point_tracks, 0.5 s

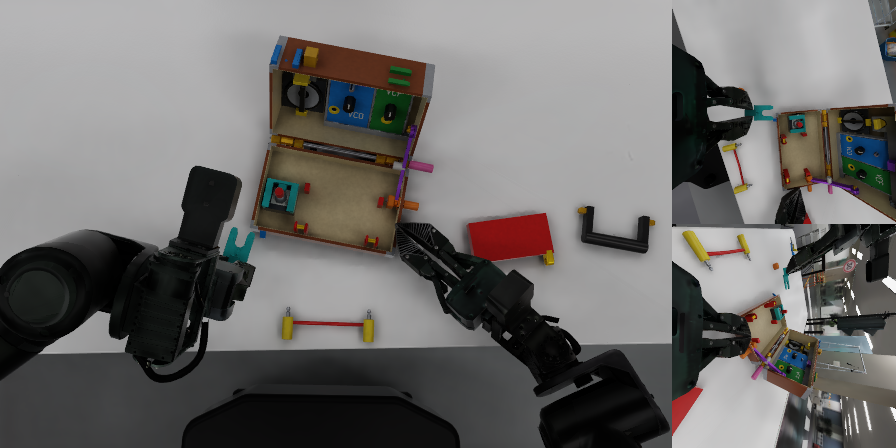R 93 9 818, -66 -61 44, 72 -68 13, 0. L -140 55 765, 5 -7 100, 96 27 -3, 13. Camera 843, 2 -17 -98
0: (466.1, 285.9, 0.765)
1: (397.0, 235.2, 0.817)
2: (406.9, 225.6, 0.820)
10: (205.5, 281.2, 0.645)
11: (242.2, 269.1, 0.764)
12: (218.4, 262.3, 0.765)

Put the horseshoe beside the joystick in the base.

0: (462.5, 285.7, 0.779)
1: (394.6, 236.0, 0.830)
2: (404.3, 226.4, 0.833)
10: (244.6, 266.9, 0.654)
11: (268.9, 254.2, 0.773)
12: (254.2, 251.3, 0.773)
